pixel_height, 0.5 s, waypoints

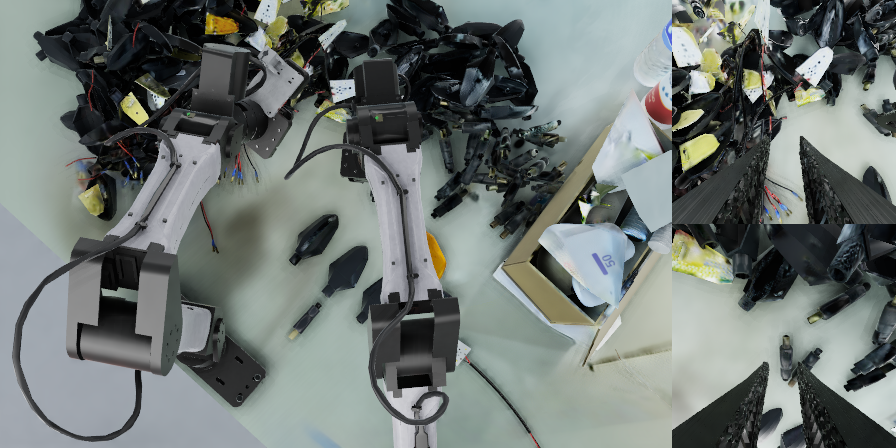R 60 1005 330, 1 99 13, 100 0 -9, 33. L -85 960 401, 37 81 44, 76 1 -65, 33. Camera 1052, 0 97 24, 100 0 0

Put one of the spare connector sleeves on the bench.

R376169024501500500499 L279113092500499500499
